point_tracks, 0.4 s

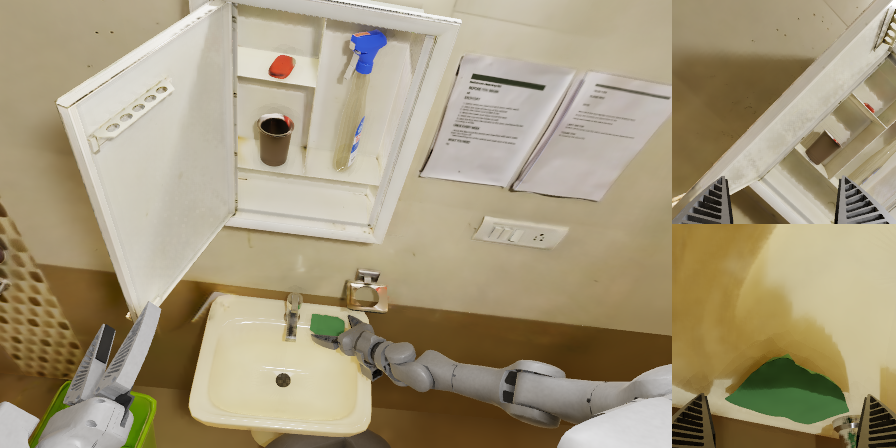R -11 308 1402, -51 -7 86, -82 33 -46, 119. L -274 133 621, 6 -69 73, 81 -39 -43, 84. Camera 1257, 16 -64 -75
0: (354.0, 339.4, 1.299)
1: (351.2, 318.0, 1.433)
2: (312.4, 338.5, 1.370)
10: (87.5, 414.4, 0.534)
11: (153.0, 312.7, 0.598)
12: (103.8, 336.5, 0.643)

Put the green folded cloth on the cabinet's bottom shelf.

0: (353.8, 339.1, 1.298)
1: (349.5, 318.7, 1.431)
2: (313.7, 337.5, 1.372)
10: (87.4, 414.4, 0.534)
11: (153.4, 312.5, 0.598)
12: (103.5, 336.7, 0.644)
